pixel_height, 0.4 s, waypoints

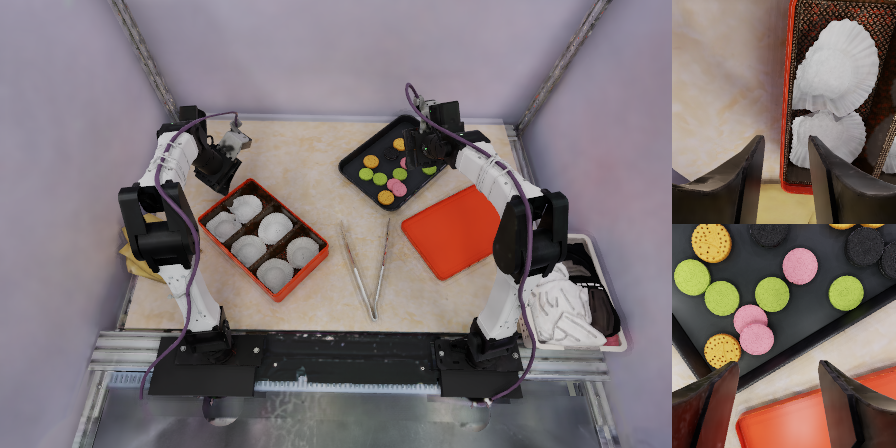R 237 783 626, -14 76 64, 98 0 22, 60. L -299 822 561, 20 94 28, 77 2 -63, 33. Camera 932, 1 88 48, 100 -1 0

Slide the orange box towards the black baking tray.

R419153165507499502499 L219187113498506499499
